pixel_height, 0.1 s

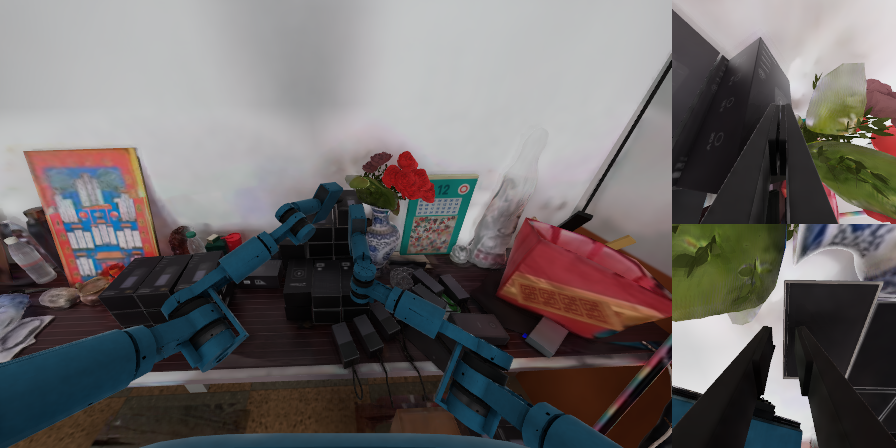R 60 405 720, -3 0 100, 1 100 0, 18. L 11 378 779, 50 26 83, 48 -87 -1, 1. Base. Camera 776, 0 53 85, 100 0 0

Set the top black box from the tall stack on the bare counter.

R353213371500500500501 L339200394500500500499 B500500500
